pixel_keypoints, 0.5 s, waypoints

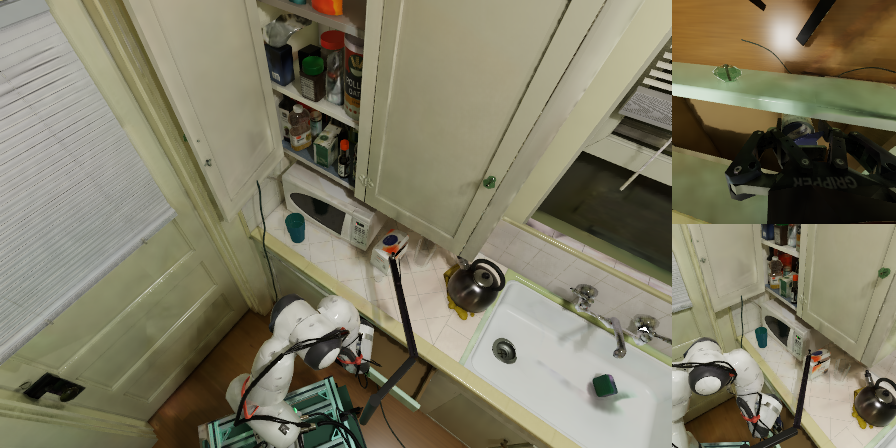R 92 528 1498, 31 47 82, -80 -34 50, 67. Camera 1372, 0 -58 -81

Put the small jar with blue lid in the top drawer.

R517671505530683511522674498
